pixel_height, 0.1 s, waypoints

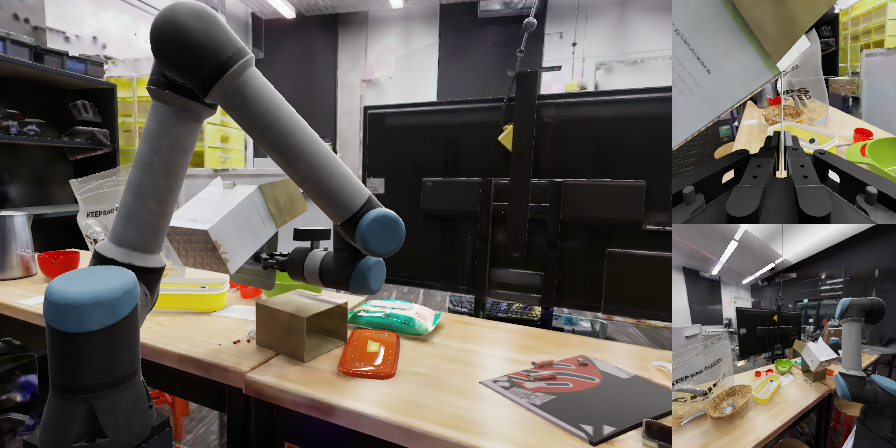R -162 200 981, -80 2 60, 60 8 80, 4. Camera 396, 0 12 99, 100 -2 0

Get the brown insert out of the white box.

R245251200543501469496
